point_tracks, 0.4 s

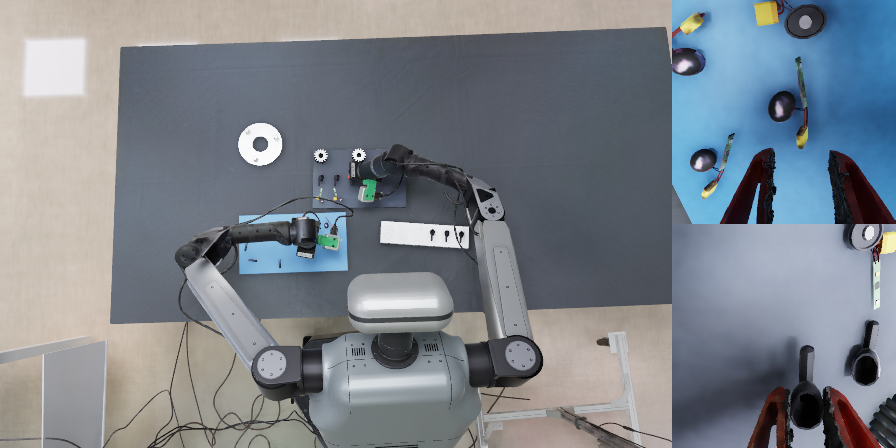R 53 -147 1485, -49 13 86, -87 -4 -49, 13. L -80 50 1450, 1 13 99, -17 98 -12, 24. Camera 1482, 0 -13 -99
0: (375.2, 167.2, 1.381)
1: (358.1, 176.6, 1.493)
2: (348.7, 175.6, 1.476)
10: (306.3, 236.6, 1.331)
11: (308.0, 247.9, 1.447)
12: (310.5, 233.5, 1.452)

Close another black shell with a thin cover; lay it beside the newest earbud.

0: (374.5, 167.3, 1.383)
1: (355.4, 176.5, 1.492)
2: (349.9, 175.9, 1.482)
10: (307.2, 237.3, 1.334)
11: (308.7, 248.8, 1.450)
12: (311.3, 234.2, 1.456)
